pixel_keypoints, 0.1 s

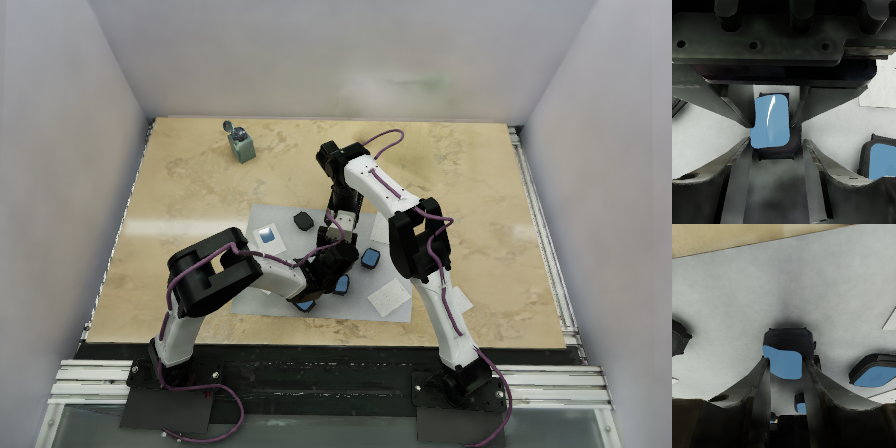R 10 18 1070, -3 50 87, 97 22 -10, 29. L 7 51 1065, 20 -54 82, 97 21 -10, 41. Camera 966, 2 -50 -86

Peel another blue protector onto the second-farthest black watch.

R507475500498510500513515500 L493575500513534500492527499
